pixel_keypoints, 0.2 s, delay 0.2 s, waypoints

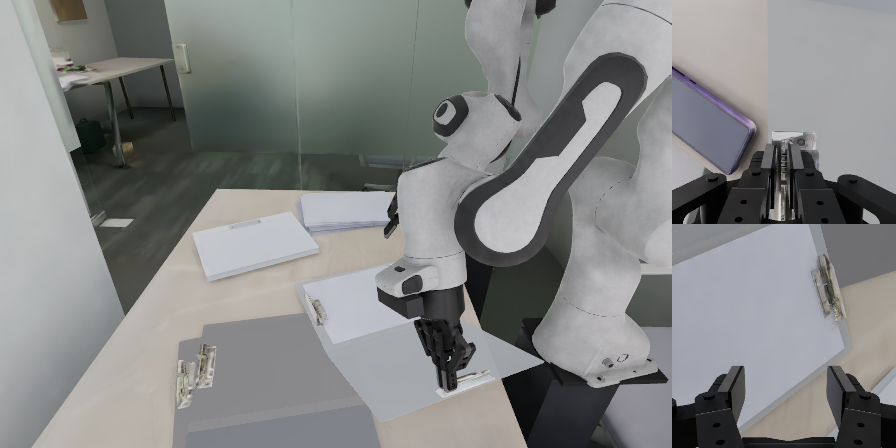R 139 29 854, -53 74 41, -85 -48 -24, 48. L 171 237 612, 14 98 15, -34 -10 94, 7. Camera 636, 0 -87 -50

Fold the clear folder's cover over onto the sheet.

R618468534590538524570518519 L600580532611689499620694509
